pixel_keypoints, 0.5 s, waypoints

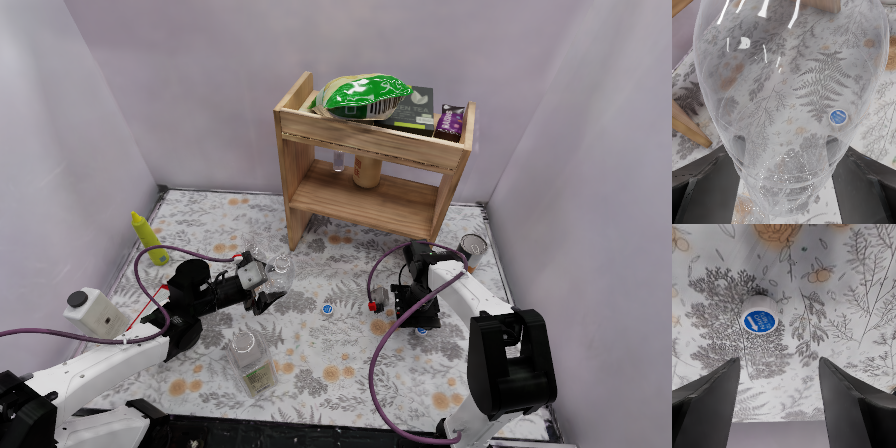R 220 234 874, -6 62 78, -1 -78 62, 55. L -129 126 777, 86 -24 45, 41 85 -33, 55. Camera 866, 3 -66 -75

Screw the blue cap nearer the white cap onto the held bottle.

R600606490593666480585620491 L411588453462559492455538452
